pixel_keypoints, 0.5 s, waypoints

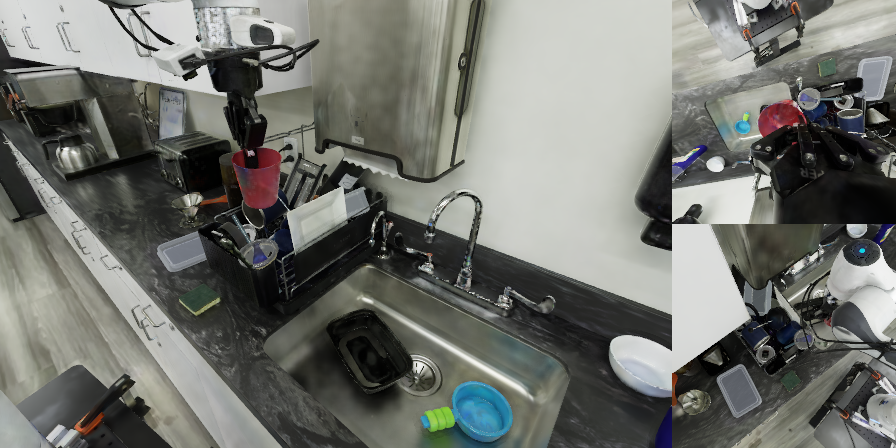R -145 -107 563, 2 86 51, -55 -41 73, 5. Camera 742, -3 -86 -51

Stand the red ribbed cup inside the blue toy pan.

R512382644515476632509471622
